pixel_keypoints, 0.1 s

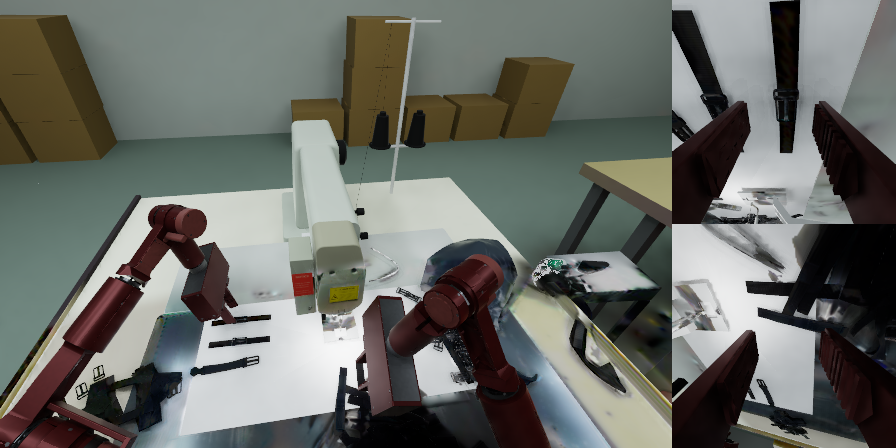R 53 279 598, -26 62 75, 4 78 -63, 40. L -261 215 790, 24 76 60, -14 -58 80, 40. Base. Camera 689, 1 -81 -59

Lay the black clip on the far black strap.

R552692500526696503530751497 L357569464387602473383635463 B500500499
